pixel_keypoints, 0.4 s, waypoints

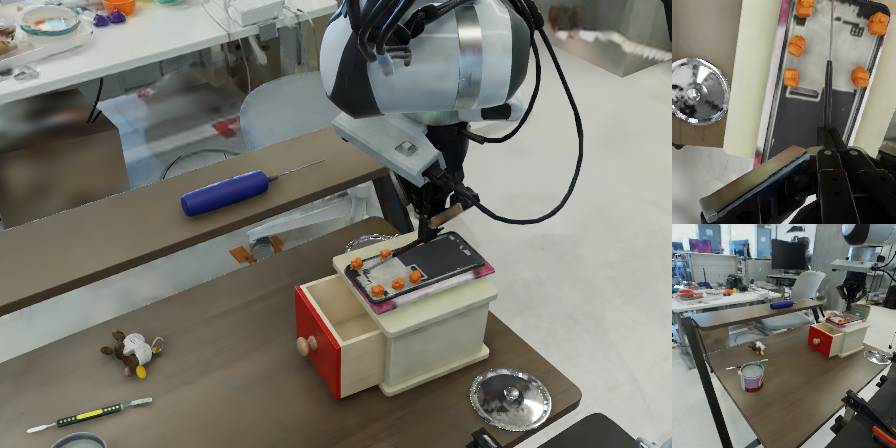R 111 9 918, 1 80 61, -63 -46 62, 3. Camera 732, 0 -80 -60

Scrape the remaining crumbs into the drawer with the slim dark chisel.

R580365520580493522567487515
